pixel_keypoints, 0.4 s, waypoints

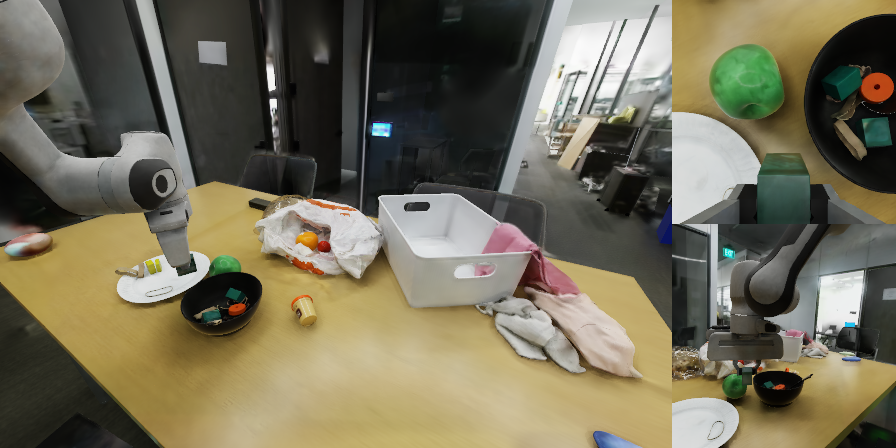R -358 84 628, 2 90 43, 50 36 -79, 27. Camera 477, 0 -89 -45

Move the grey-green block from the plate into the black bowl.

R353482423366550430367563436
